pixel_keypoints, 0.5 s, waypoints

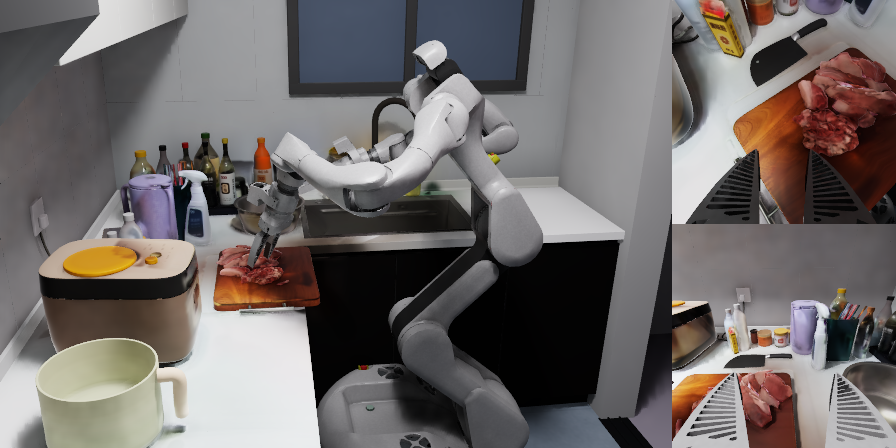R -116 -125 2124, -93 36 2, -10 -32 94, 119. L -214 94 1847, -35 79 50, 50 -30 81, 63. Base. Camera 855, 0 -94 -34

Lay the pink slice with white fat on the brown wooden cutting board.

R499422500 L410487572415533566397549563 B500500500
